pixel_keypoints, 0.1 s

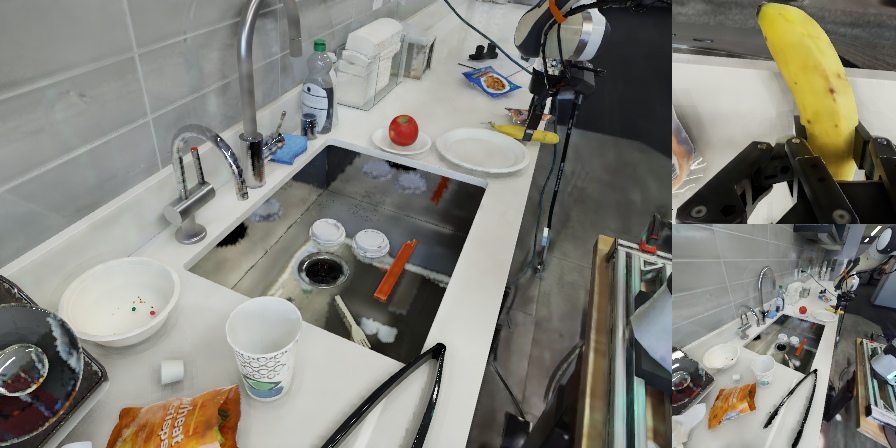R 512 -240 1183, -5 79 61, -37 56 -74, 35. Camera 695, 6 -79 -61

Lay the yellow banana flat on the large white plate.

R710275475695339474694348479
